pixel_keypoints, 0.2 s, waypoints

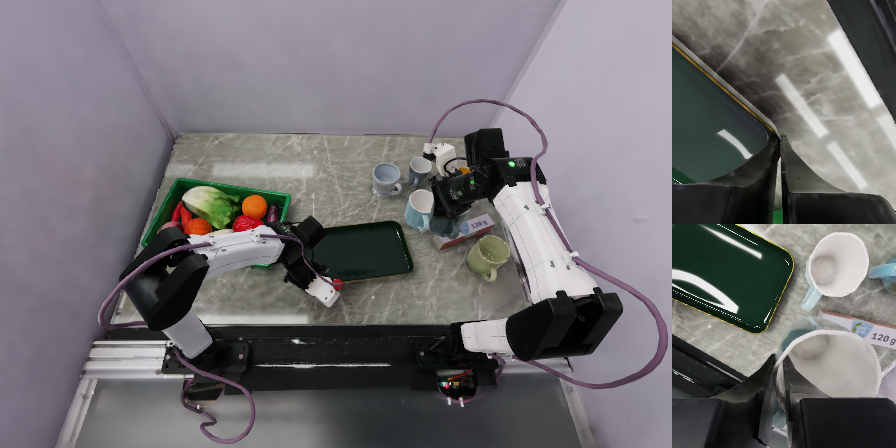R 242 -32 761, -33 9 94, 82 -47 34, 9. L -72 165 864, 36 65 67, -61 70 -36, 5. Camera 863, 2 -51 -86

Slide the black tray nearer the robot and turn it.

R638470500597483502604478498 L454552512468600502473594499
